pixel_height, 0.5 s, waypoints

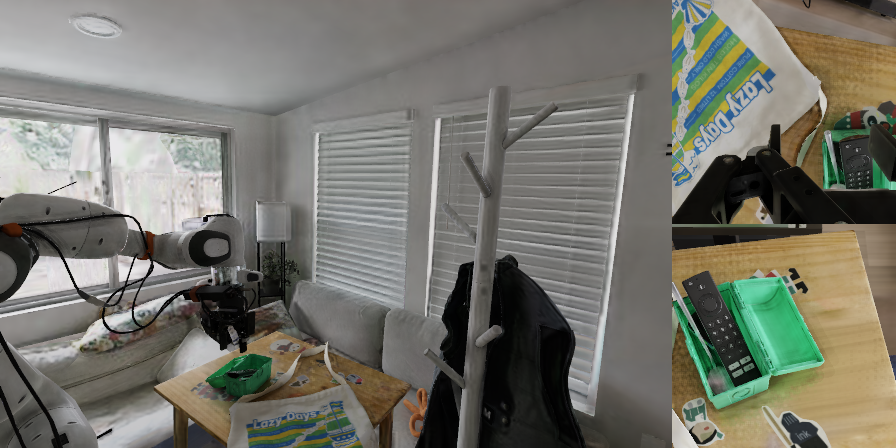R -258 443 855, 9 98 -16, -88 16 45, 65. Camera 622, 0 12 99, 100 -3 0

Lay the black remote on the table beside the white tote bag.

R237348136487477520487
